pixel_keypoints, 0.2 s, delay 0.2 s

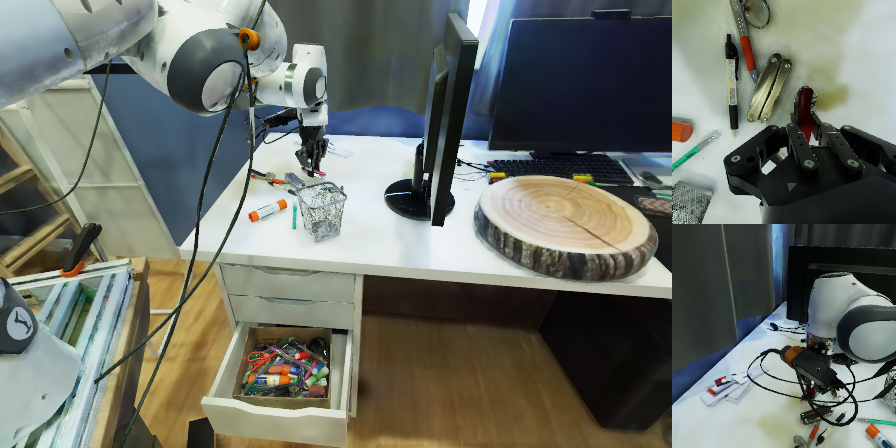R -68 -160 1033, 0 80 60, 54 -50 68, 23. Camera 500, 0 -82 -58

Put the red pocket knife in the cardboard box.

R475345471475407478479403463
